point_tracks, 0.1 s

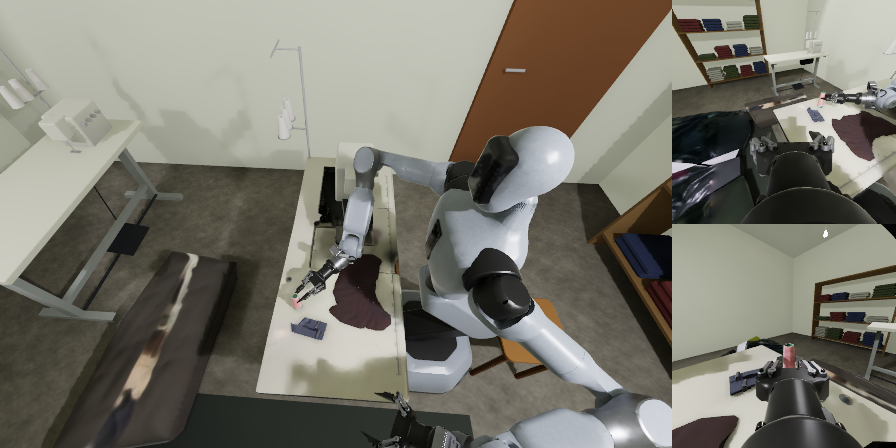R -149 282 1066, -74 62 -27, -66 -60 45, 29. L 86 483 722, -72 8 69, 44 -72 54, 90. Camera 1152, 0 -61 -80
0: (320.5, 277.1, 1.099)
1: (300.6, 302.9, 1.055)
2: (292.8, 293.7, 1.077)
10: (411.7, 432.4, 0.639)
11: (377.1, 390.0, 0.752)
12: (361.0, 436.3, 0.692)

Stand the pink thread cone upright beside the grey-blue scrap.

0: (320.3, 277.1, 1.099)
1: (299.3, 301.7, 1.058)
2: (293.6, 294.9, 1.074)
